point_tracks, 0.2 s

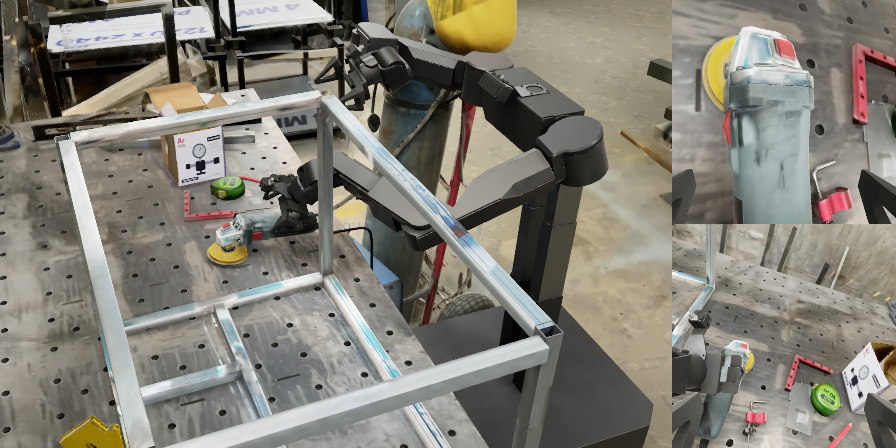R -21 -317 1898, -89 45 -7, -41 -73 55, 99. L -159 -25 1927, -68 51 52, -22 -83 52, 99. Camera 1175, 0 -83 -56
0: (371.2, 72.0, 1.906)
1: (337.2, 109.2, 1.865)
2: (317.5, 78.1, 1.930)
10: (303.6, 187.6, 1.865)
11: (267.0, 194.2, 1.958)
12: (275.7, 233.9, 1.896)

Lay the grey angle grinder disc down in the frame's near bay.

10: (300.6, 195.1, 1.880)
11: (264.5, 202.1, 1.973)
12: (273.7, 241.4, 1.911)
